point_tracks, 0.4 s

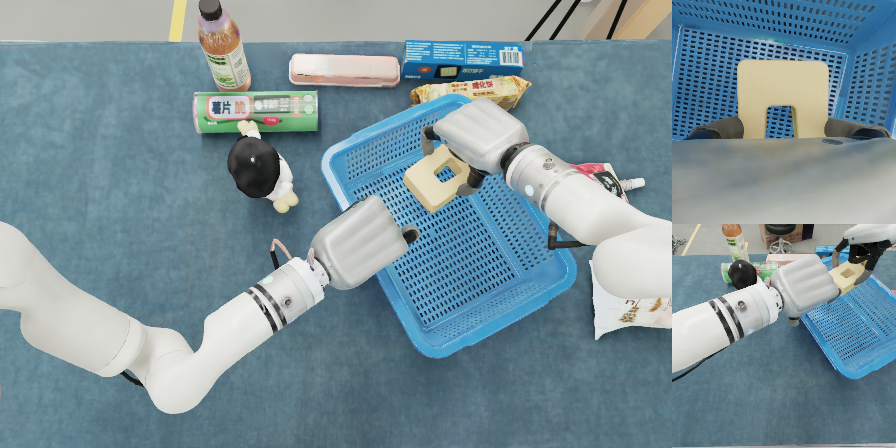R 156 -75 747, -26 44 86, -60 -77 22, 55, tips -12 90 127, -27 140 144, -30 80 95, -44 83 74, -59 83 63. L 54 31 717, 23 11 97, 85 -51 -15, 78, tips 0 81 134, 12 151 147, 25 82 91, 38 85 75, 54 87 61. Camera 841, 2 -27 -96
0: (488.2, 119.9, 0.644)
1: (462.5, 191.5, 0.739)
2: (428.6, 152.0, 0.755)
3: (-0.012, 0.090, 0.127)
4: (-0.027, 0.140, 0.144)
5: (-0.030, 0.080, 0.095)
6: (-0.044, 0.083, 0.074)
7: (-0.059, 0.083, 0.063)
10: (358.5, 239.7, 0.601)
11: (406.3, 228.4, 0.710)
12: (345.0, 264.3, 0.724)
13: (0.000, 0.081, 0.134)
14: (0.012, 0.151, 0.147)
15: (0.025, 0.082, 0.091)
16: (0.038, 0.085, 0.075)
17: (0.054, 0.087, 0.061)

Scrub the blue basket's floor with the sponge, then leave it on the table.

0: (488.4, 126.0, 0.652)
1: (454.2, 181.8, 0.754)
2: (441.6, 167.7, 0.760)
3: (-0.013, 0.089, 0.128)
10: (359.0, 240.6, 0.612)
11: (408.2, 230.9, 0.721)
12: (342.1, 268.1, 0.735)
14: (0.012, 0.150, 0.147)
